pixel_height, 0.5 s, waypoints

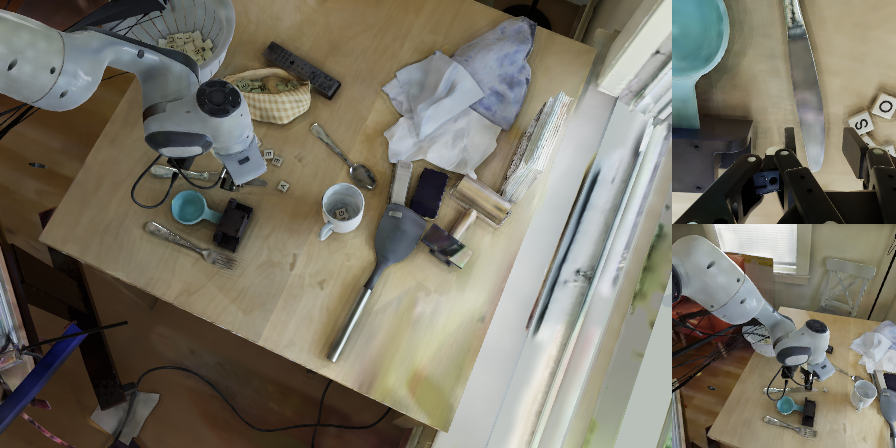R -179 1356 516, 0 100 0, 28 0 96, 42. Camera 1395, 1 96 29, 100 -1 0

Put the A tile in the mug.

R279180044499531502501
